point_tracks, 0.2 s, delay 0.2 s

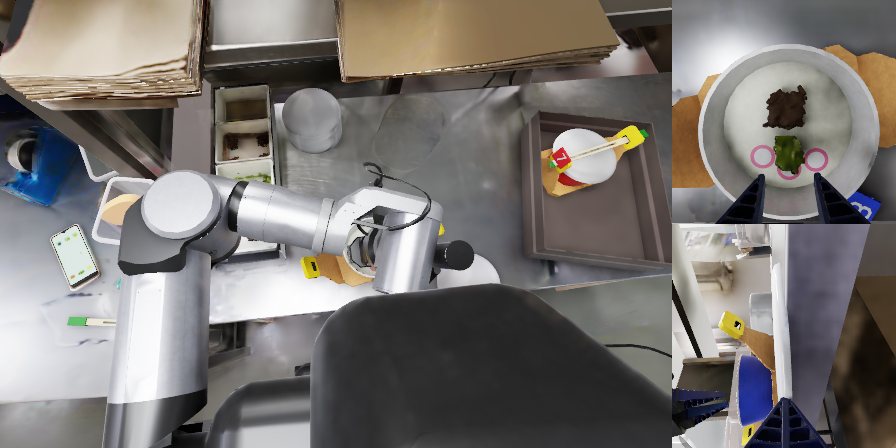R 350 209 746, -47 -82 33, 3 36 93, 1. L 84 58 682, -2 6 100, 99 -12 3, 33. Camera 819, 0 -30 -95
0: (523.5, 365.8, 0.706)
1: (490.8, 314.9, 0.736)
2: (487.1, 315.8, 0.756)
10: (386.4, 253.1, 0.562)
11: (388.8, 249.9, 0.683)
12: (363.6, 253.0, 0.681)

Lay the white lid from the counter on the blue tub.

0: (523.5, 365.7, 0.706)
1: (492.3, 314.5, 0.729)
2: (485.8, 316.0, 0.763)
10: (386.2, 253.0, 0.562)
11: (389.0, 249.9, 0.683)
12: (363.2, 253.0, 0.681)
